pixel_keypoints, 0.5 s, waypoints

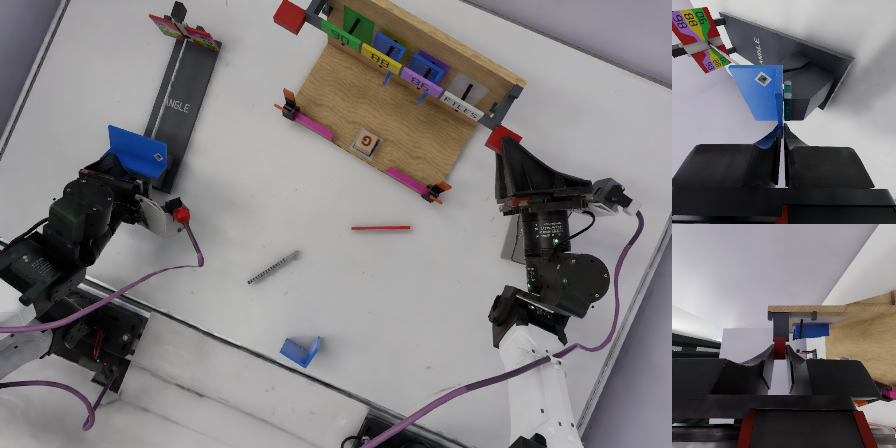R 231 -102 656, -8 -100 3, -1 3 100, 17. L -356 -102 795, 13 -68 73, -22 69 69, 5. Camera 865, 0 -3 -100

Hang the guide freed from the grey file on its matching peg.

R682520500679381496667389503 L229476441273407446270391449
